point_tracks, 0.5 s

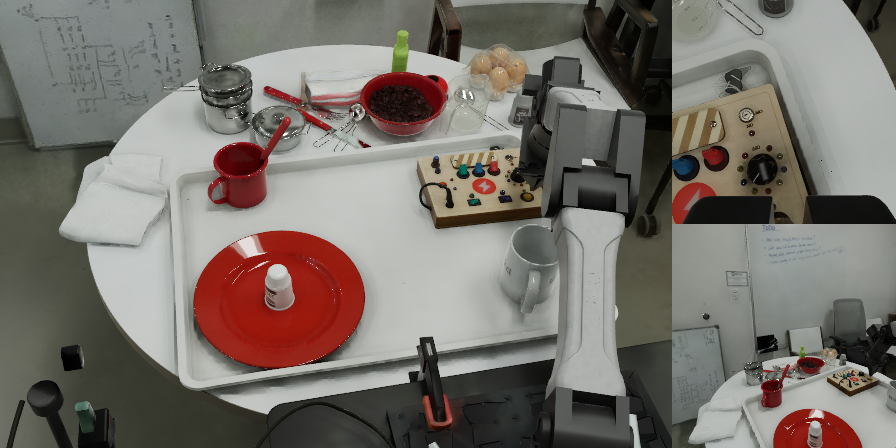R 327 -64 1278, 7 22 97, 99 12 -10, 0. Camera 947, 0 -69 -73
0: (547.5, 164.0, 1.161)
1: (527.0, 185.0, 1.279)
2: (539.2, 186.4, 1.277)

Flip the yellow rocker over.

0: (545.1, 165.4, 1.160)
1: (525.1, 187.6, 1.277)
2: (537.4, 189.0, 1.275)
